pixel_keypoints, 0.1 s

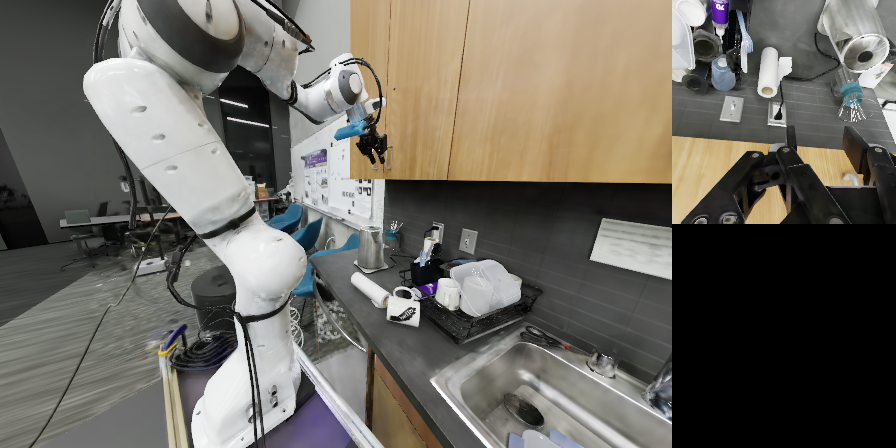R 165 -249 743, 45 73 51, -58 -20 79, 45. Camera 528, -2 -97 -25

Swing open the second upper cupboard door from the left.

R522345535544381533530385544
